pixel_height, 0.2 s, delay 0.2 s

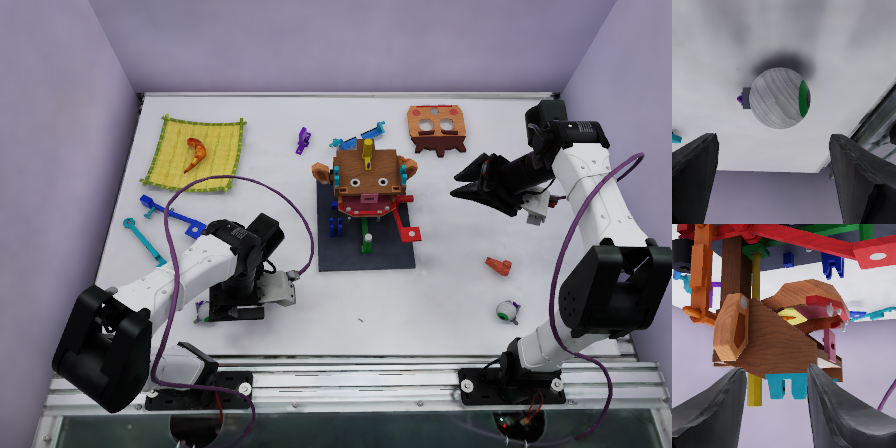R 252 751 505, -47 87 16, -31 1 -95, 32. L -226 887 315, -20 98 -2, 12 1 -99, 61. Camera 954, 1 87 49, 100 -1 0

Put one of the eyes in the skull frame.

R461186204500500500501 L214303068498502506499
